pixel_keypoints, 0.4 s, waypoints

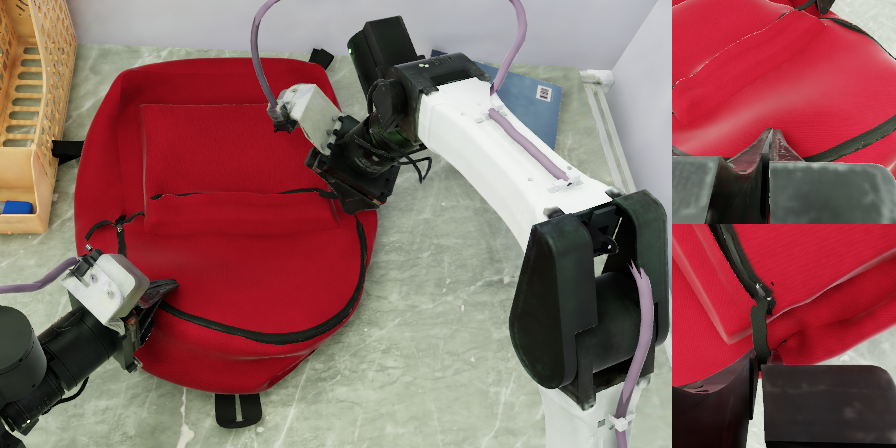R 16 -29 827, -48 33 81, 30 -81 51, 7. L -176 68 703, 62 -57 54, 76 62 -22, 0. Camera 760, 12 -50 -86

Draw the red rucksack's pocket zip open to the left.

R506423473458488482465469478 L237728514336631527323612527
